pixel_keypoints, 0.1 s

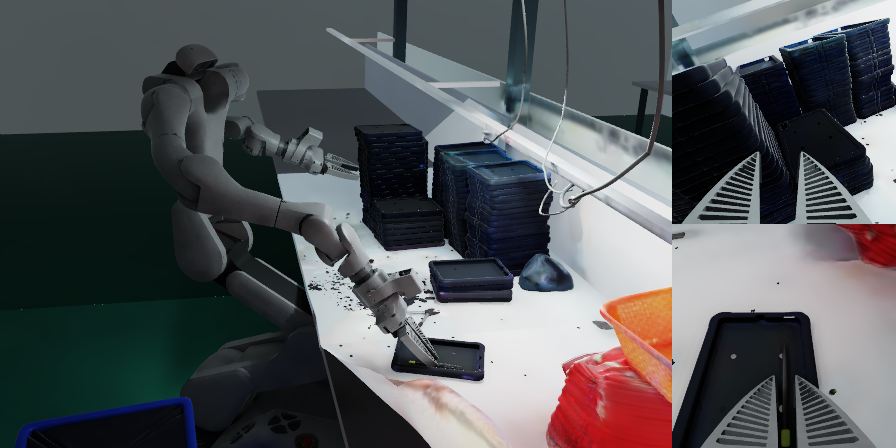R 213 301 1559, 62 77 14, -21 33 -92, 18. L 59 -169 2267, 92 29 25, 2 61 -79, 41. Camera 841, 0 -94 -34

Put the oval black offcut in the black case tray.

R560631499593685501591699497 L484406500518432498518414502
